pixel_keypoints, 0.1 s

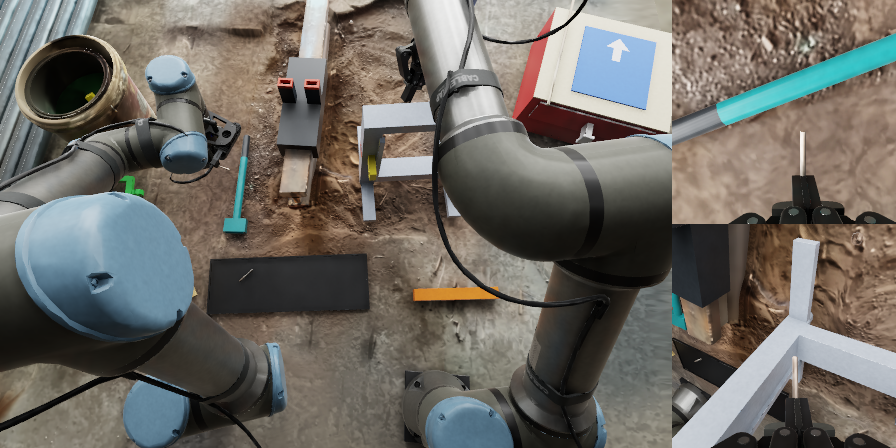R 149 -267 724, -33 72 61, 90 5 43, 2. L -312 -157 889, -7 34 94, -36 87 -34, 2. Camera 831, -4 -27 -96

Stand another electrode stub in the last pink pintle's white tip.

R628223558600313539606315529 L365368500378412501380405499
